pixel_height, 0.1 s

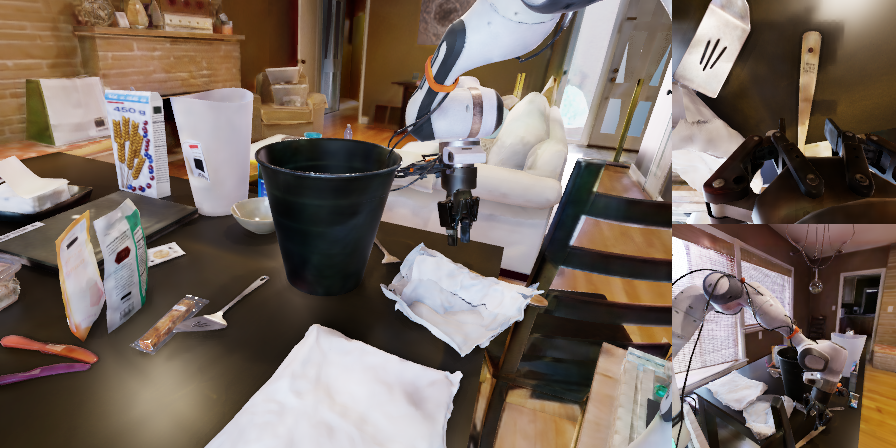R 296 399 837, 8 96 -26, 73 12 67, 51. Camera 471, 2 41 91, 100 -4 0

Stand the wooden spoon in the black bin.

R455256028501500501501
